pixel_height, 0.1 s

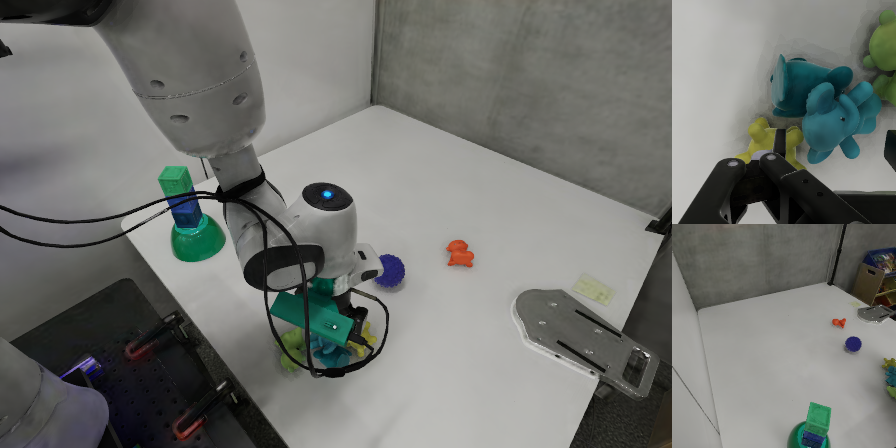R -9 631 366, 0 100 -1, -90 1 45, 72. Camera 723, 0 68 73, 100 0 0

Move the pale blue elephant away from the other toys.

R333336059501496500499
